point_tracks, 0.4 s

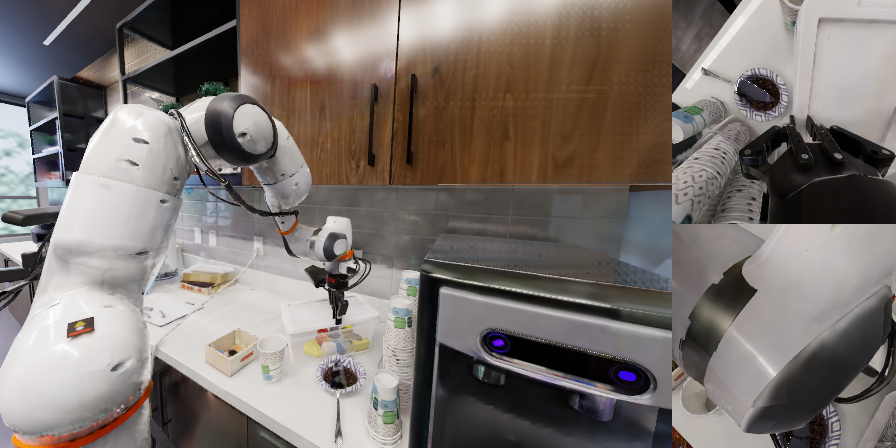R 4 319 791, -2 99 11, -34 -11 94, 21. Camera 558, 2 -99 -10
0: (338.0, 284.1, 0.778)
1: (339.3, 321.5, 0.772)
2: (335.1, 315.5, 0.810)

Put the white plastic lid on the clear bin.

0: (337.8, 290.1, 0.781)
1: (338.0, 325.7, 0.785)
2: (336.0, 322.7, 0.803)
